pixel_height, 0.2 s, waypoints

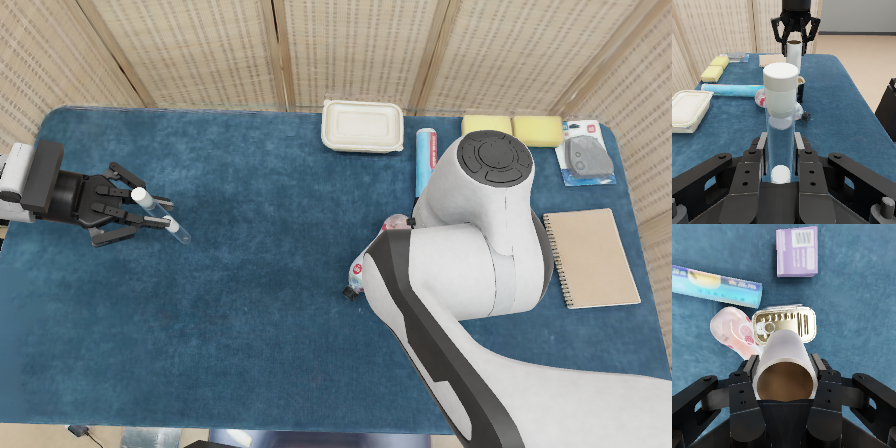R 151 665 190, 0 100 0, 14 0 -99, 44. L -268 606 236, 90 43 -2, -2 -1 -100, 21. Camera 868, 1 94 34, 100 -1 0

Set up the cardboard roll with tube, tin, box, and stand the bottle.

R386246195500505500460 L158213262500500500479
